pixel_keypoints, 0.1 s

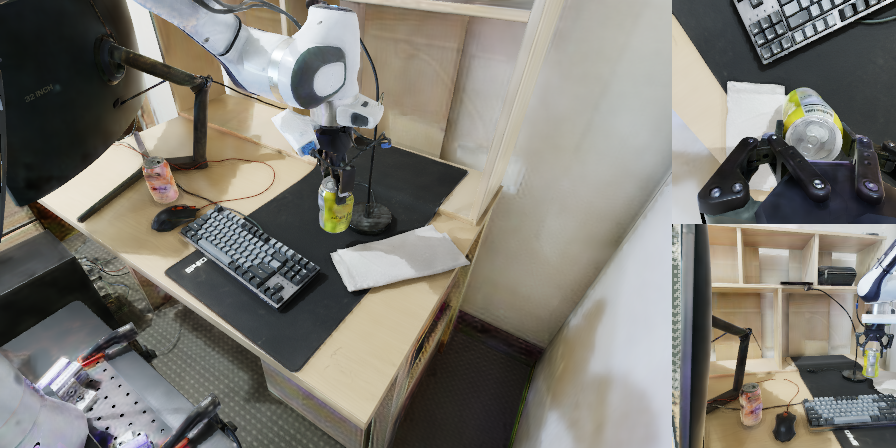R -4 -67 786, 0 77 64, -40 -58 70, 64. Camera 623, 0 -76 -65

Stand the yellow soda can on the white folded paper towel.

R512387472518479478503449474
